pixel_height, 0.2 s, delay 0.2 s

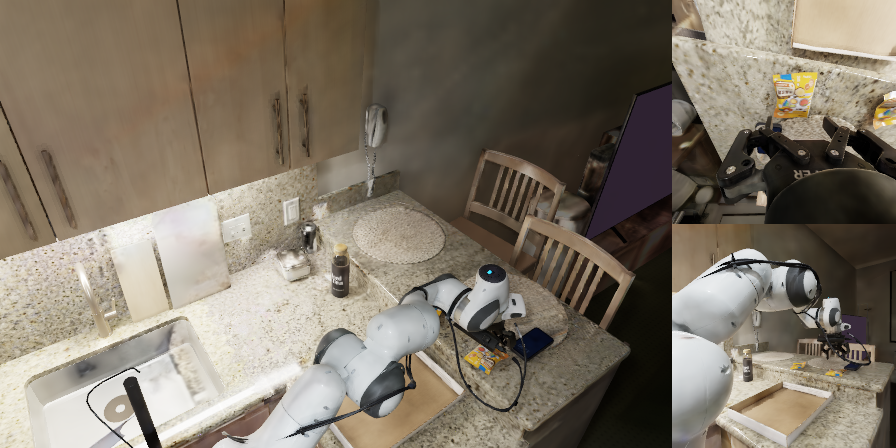R 476 1160 1018, 22 96 19, -66 0 75, 88. Camera 1354, 0 58 82, 100 0 0

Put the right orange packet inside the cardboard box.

R489353137501503499500
